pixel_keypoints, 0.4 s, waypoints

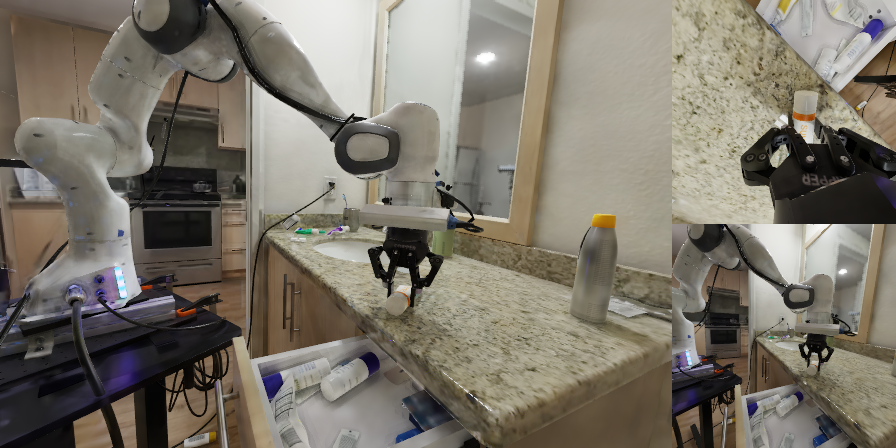R 123 139 548, -4 99 13, -90 -9 42, 38. Camera 229, 4 -99 -14

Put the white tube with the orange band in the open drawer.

R565476449560578452550573431
